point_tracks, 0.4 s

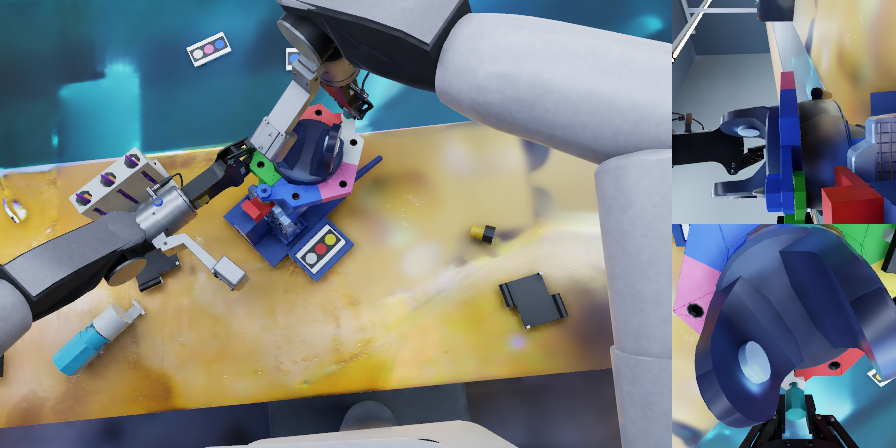R 20 -175 787, 15 12 98, -70 -69 19, 17. L -112 -119 795, 76 -61 22, -3 31 95, 16. Camera 854, -6 -25 -97
0: (337.6, 75.1, 0.669)
1: (358.2, 115.3, 0.783)
2: (340.8, 99.3, 0.791)
10: (197.5, 193.2, 0.769)
11: (263.3, 150.7, 0.812)
12: (260.8, 140.0, 0.778)

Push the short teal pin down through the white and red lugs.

0: (338.1, 80.7, 0.677)
1: (354.6, 116.5, 0.792)
2: (345.3, 108.0, 0.796)
10: (197.6, 192.9, 0.769)
11: (263.7, 152.0, 0.818)
12: (260.7, 138.5, 0.775)
